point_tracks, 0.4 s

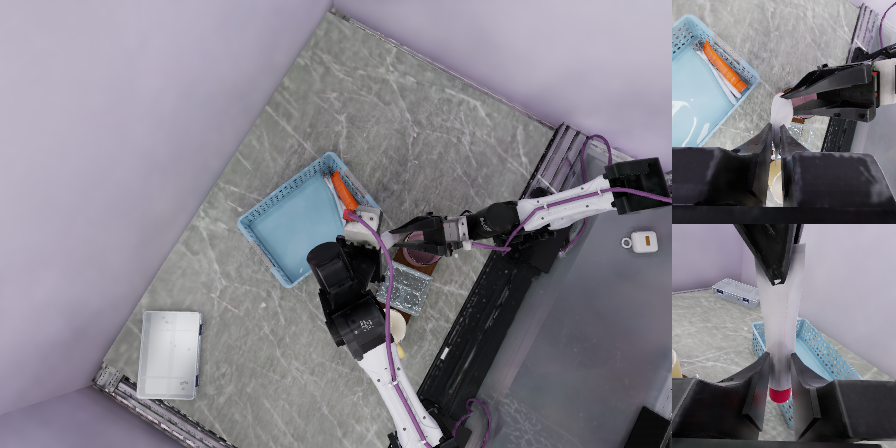R 124 31 1012, -97 16 -20, -15 -99 -9, 22. L 75 41 940, 34 -61 71, 94 15 -32, 9. Camera 1233, 1 -17 -99
0: (448.4, 229.3, 1.036)
1: (396.8, 248.7, 1.013)
2: (394.0, 228.9, 1.010)
10: (355.3, 289.2, 0.855)
11: (382.2, 246.6, 0.935)
12: (367.6, 244.0, 0.945)

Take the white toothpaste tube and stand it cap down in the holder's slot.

0: (448.5, 229.2, 1.035)
1: (397.7, 254.1, 1.012)
2: (393.4, 223.1, 1.006)
10: (355.3, 290.0, 0.854)
11: (380.8, 246.9, 0.935)
12: (370.8, 245.1, 0.942)
